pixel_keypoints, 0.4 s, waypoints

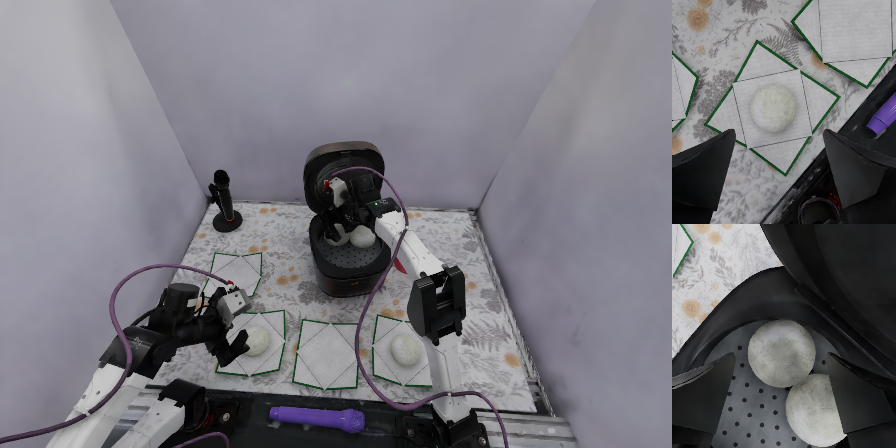R 3 3 884, -59 5 80, 64 -58 51, 91. L -243 268 692, 56 15 81, 59 62 -52, 91. Camera 850, 1 -66 -75

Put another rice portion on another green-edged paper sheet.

R525501510488518508512485509 L356673500414690497395632503
